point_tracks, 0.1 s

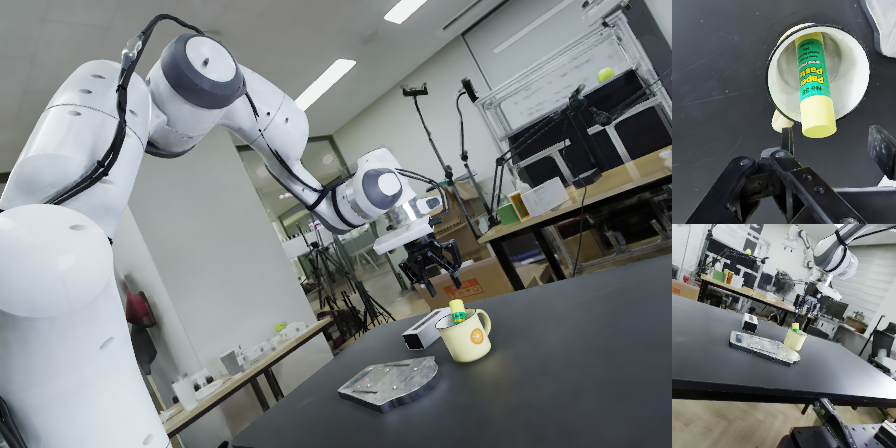R 247 146 882, 49 87 3, -74 40 54, 55. Camera 335, -44 -90 6
0: (419.8, 242.2, 0.878)
1: (460.6, 283.2, 0.861)
2: (430.8, 293.4, 0.902)

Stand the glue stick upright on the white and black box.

0: (419.7, 242.1, 0.878)
1: (460.4, 283.2, 0.861)
2: (430.8, 293.4, 0.902)
